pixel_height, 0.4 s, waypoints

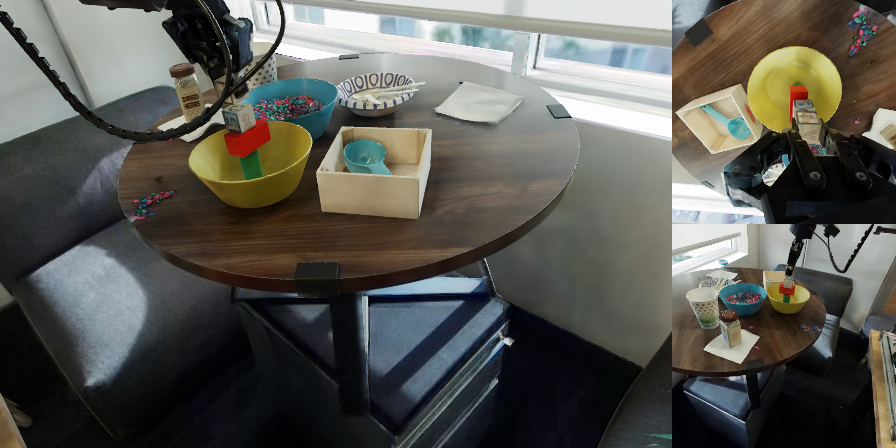R -162 214 595, 11 99 13, -81 1 58, 30. Camera 371, -6 61 79, 99 11 0

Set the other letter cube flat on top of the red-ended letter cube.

R231091150500500500471
